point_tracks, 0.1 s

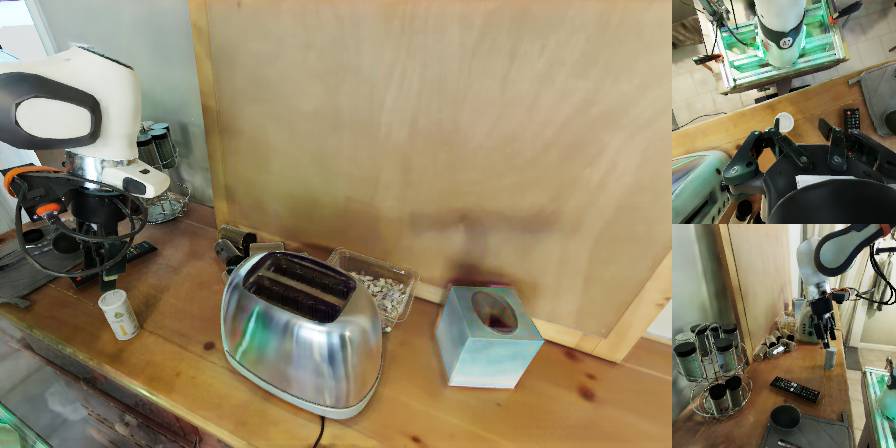R -401 89 554, -27 90 34, -75 -42 52, 69. Camera 536, 5 -82 -57
0: (101.2, 211.7, 0.512)
1: (109.7, 290.1, 0.531)
2: (90.1, 263.6, 0.577)

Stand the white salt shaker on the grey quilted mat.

0: (116.7, 212.5, 0.514)
1: (123.5, 291.3, 0.529)
2: (102.4, 265.4, 0.575)
